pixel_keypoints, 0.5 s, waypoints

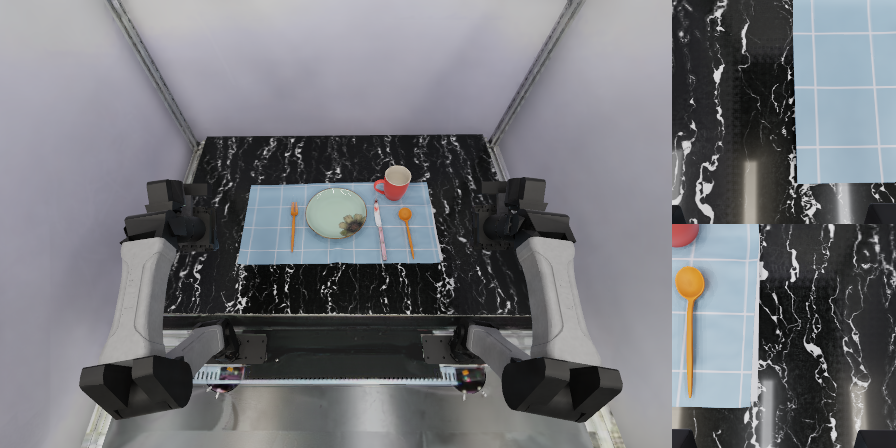R 354 52 751, 1 0 100, 100 -2 -1, 27. L -320 57 760, 0 1 100, 100 0 0, 30. Camera 853, -1 -51 -86

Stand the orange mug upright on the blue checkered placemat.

done
